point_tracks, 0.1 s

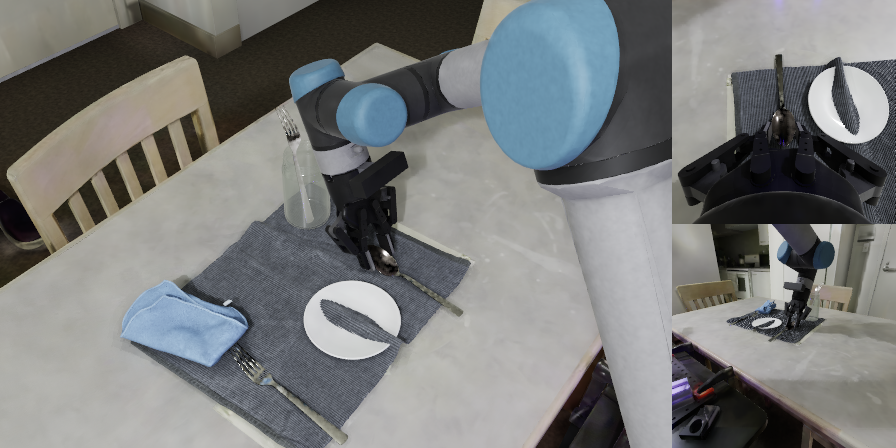R 62 44 1051, 32 85 42, -68 51 -52, 36. Camera 803, 0 -71 -71
0: (352.7, 184.6, 1.000)
1: (387.9, 242.7, 1.065)
2: (364.4, 262.1, 1.036)

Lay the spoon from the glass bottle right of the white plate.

0: (352.7, 184.9, 1.000)
1: (391.1, 240.4, 1.069)
2: (361.1, 264.9, 1.032)
